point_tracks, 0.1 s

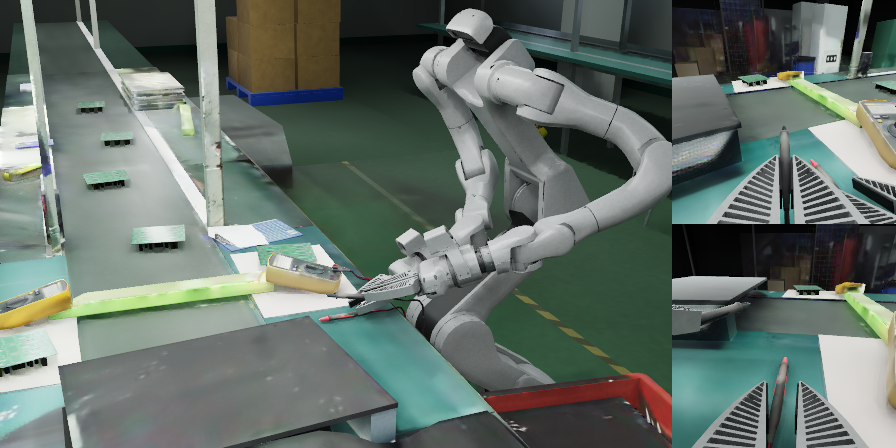R 51 186 1802, -83 48 -27, -45 -31 84, 30. L 75 150 1687, -94 30 17, 6 -34 94, 11. Camera 819, 0 -94 -34
0: (400.6, 278.7, 1.834)
1: (363.5, 309.3, 1.781)
2: (353.2, 300.7, 1.823)
10: (424.3, 277.7, 1.667)
11: (371.0, 290.8, 1.701)
12: (370.7, 296.9, 1.672)

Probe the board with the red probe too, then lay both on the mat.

0: (402.1, 280.2, 1.833)
1: (365.1, 311.0, 1.780)
2: (354.7, 302.3, 1.822)
10: (424.4, 277.8, 1.666)
11: (370.9, 291.9, 1.696)
12: (370.8, 295.8, 1.677)
